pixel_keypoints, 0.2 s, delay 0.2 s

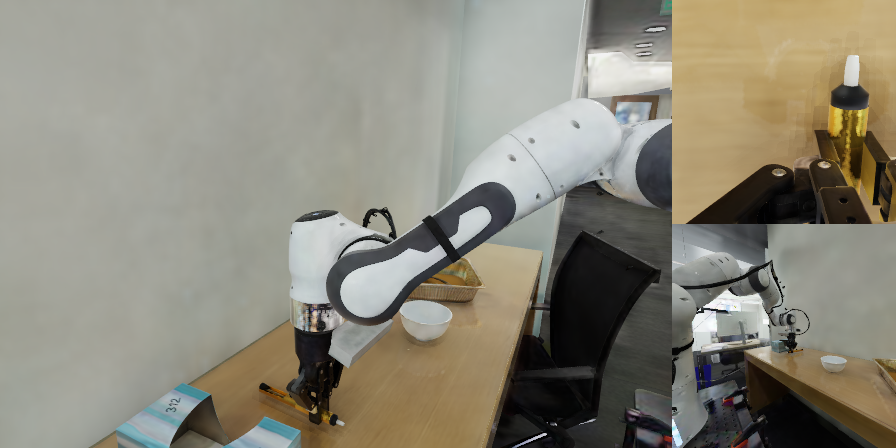R -29 323 682, 1 98 21, -57 18 -80, 19. Camera 499, 1 -97 -23

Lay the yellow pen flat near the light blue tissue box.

R476694505480782498473792520
